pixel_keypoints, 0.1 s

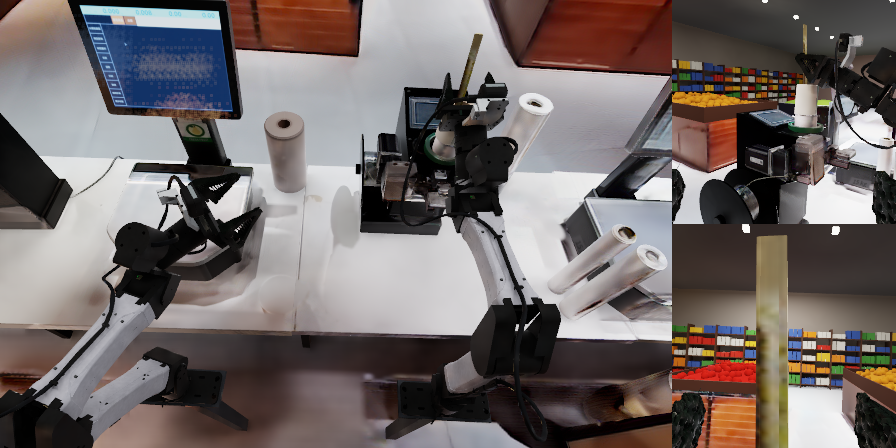R 248 -271 708, -1 -100 9, 100 -1 0, 74. L -168 -53 686, 81 -58 6, 54 71 -46, 94. Camera 1000, 3 -55 -83

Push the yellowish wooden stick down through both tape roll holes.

R638389475609293470663293470 L354514500423490498395425502
